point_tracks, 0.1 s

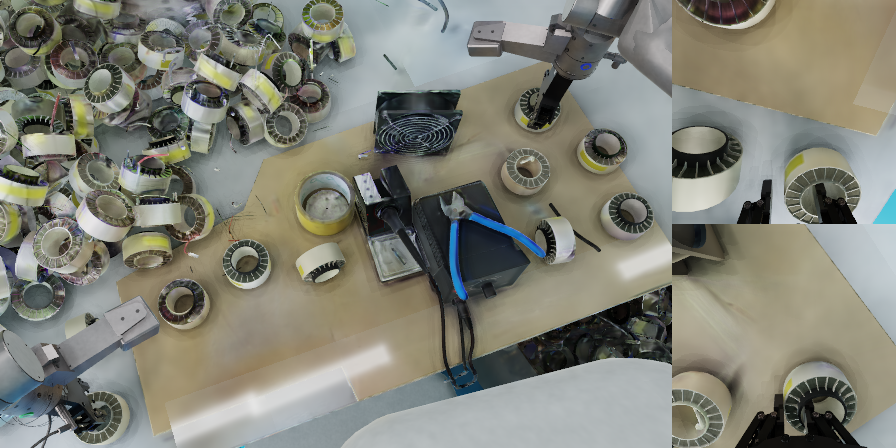R 317 -169 930, -1 37 93, 35 -87 35, 17. L -325 234 772, 0 38 93, 63 72 -29, 38. Camera 832, 0 -37 -93
0: (563.9, 71.0, 0.819)
1: (533.5, 126.7, 0.924)
2: (538.9, 108.0, 0.937)
10: (46.9, 392.1, 0.661)
11: (99.8, 420.2, 0.764)
12: (77.8, 384.6, 0.781)

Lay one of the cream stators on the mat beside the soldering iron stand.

0: (565.3, 68.8, 0.814)
1: (535.8, 120.7, 0.922)
2: (538.8, 110.5, 0.929)
10: (47.0, 392.0, 0.661)
11: (99.5, 419.9, 0.764)
12: (77.9, 384.9, 0.781)
